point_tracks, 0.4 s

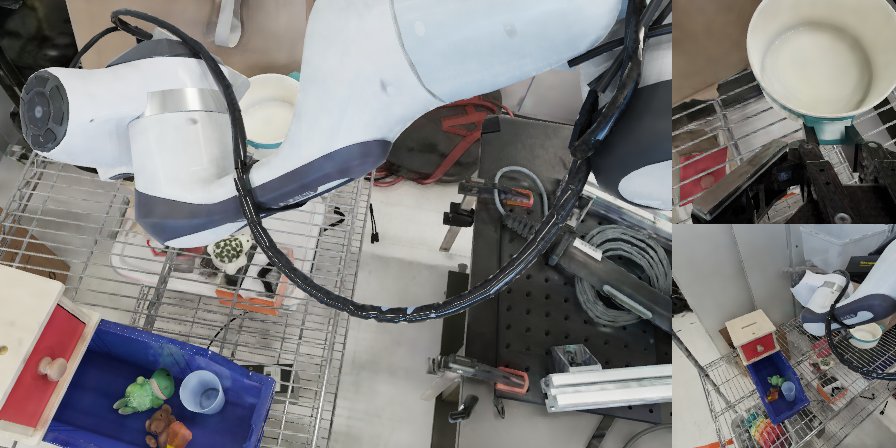R -141 -109 807, 32 -4 95, 83 50 -26, 26. Camera 772, 0 -45 -89
0: (189.6, 138.8, 0.693)
1: (224.4, 140.3, 0.813)
2: (249.6, 155.1, 0.801)

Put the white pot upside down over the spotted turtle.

0: (186.6, 136.8, 0.691)
1: (229.0, 142.4, 0.808)
2: (240.0, 148.8, 0.803)
